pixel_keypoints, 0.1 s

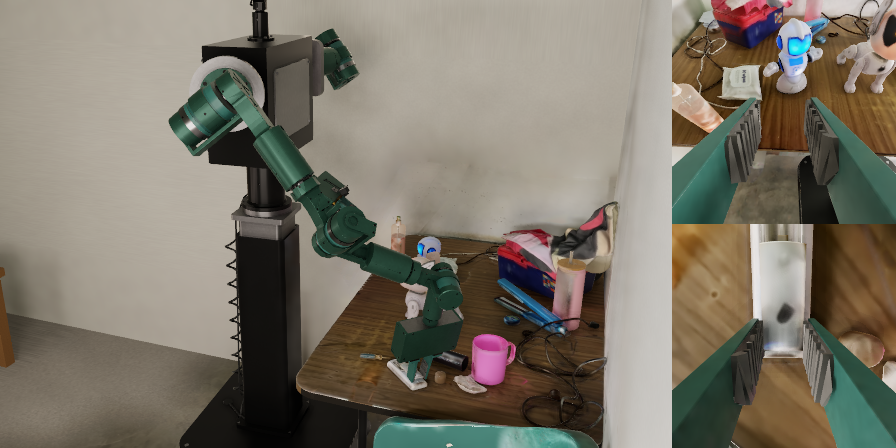R 192 352 1673, -11 83 55, 90 -14 40, 26. L 62 -27 2181, 78 62 -3, -29 33 -90, 30. Base. Camera 936, 0 -94 -34

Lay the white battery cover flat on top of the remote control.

R590666500574725501587720499 L490451500518490502522484498 B500500500
